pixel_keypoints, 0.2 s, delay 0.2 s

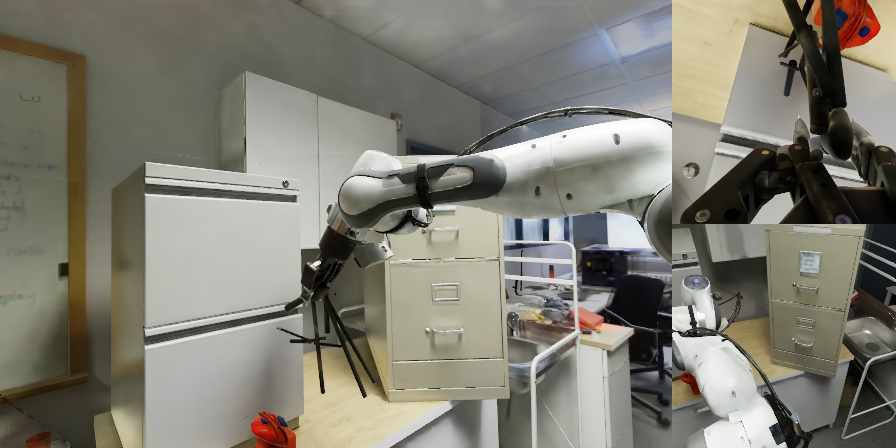R -57 159 734, -45 86 26, -49 1 -87, 32. Camera 531, -2 -100 3

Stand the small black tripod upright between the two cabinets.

R521536542503597532498600573
